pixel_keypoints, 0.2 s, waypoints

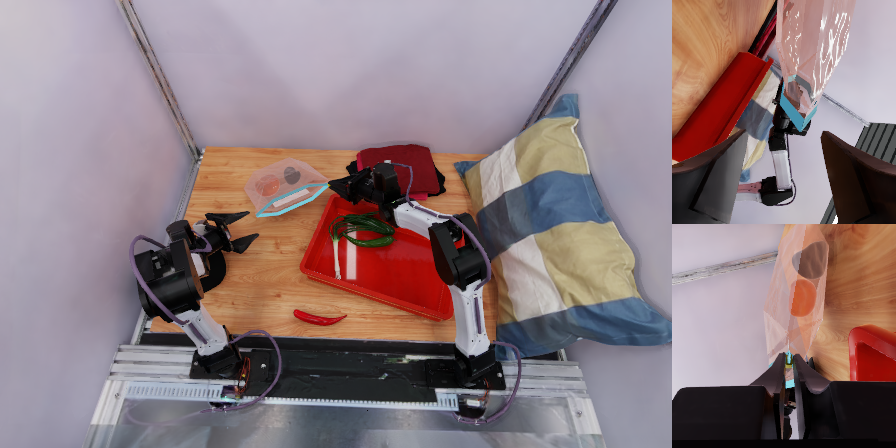R -6 -122 1077, -69 -39 60, 17 73 67, 6. L -254 2 1024, 62 -50 60, -25 -85 -46, 70. Camera 995, 1 -53 -85

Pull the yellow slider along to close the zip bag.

R527461500497437503499444497 L376531494405475483417518493
